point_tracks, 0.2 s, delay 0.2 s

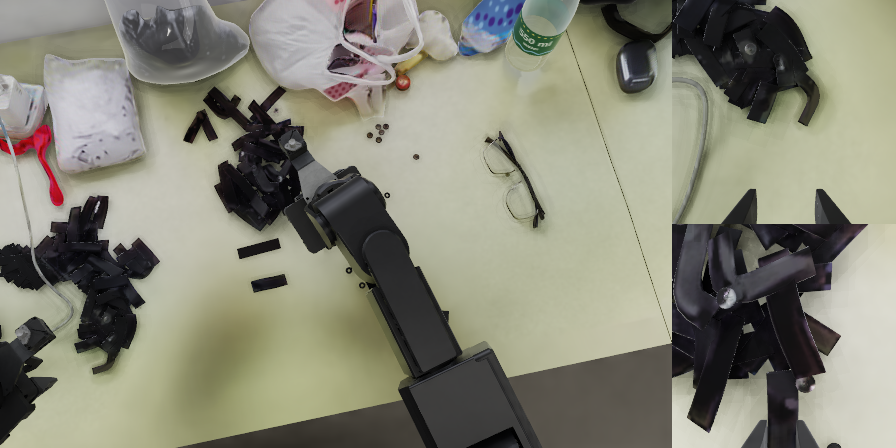R -22 -23 927, -22 -6 97, 82 -55 15, 13. L -343 175 813, 27 1 96, 66 72 -19, 26. Camera 926, 0 -27 -96
0: (339.1, 210.5, 0.810)
1: (308.9, 213.6, 0.925)
2: (329.2, 200.2, 0.930)
10: (-41.8, 399.0, 0.697)
11: (51.4, 390.2, 0.808)
12: (28.3, 360.0, 0.817)

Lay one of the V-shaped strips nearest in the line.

0: (339.9, 211.7, 0.809)
1: (309.8, 213.8, 0.923)
2: (328.4, 201.5, 0.928)
10: (-41.9, 398.8, 0.697)
11: (51.3, 390.0, 0.808)
12: (28.2, 359.8, 0.817)
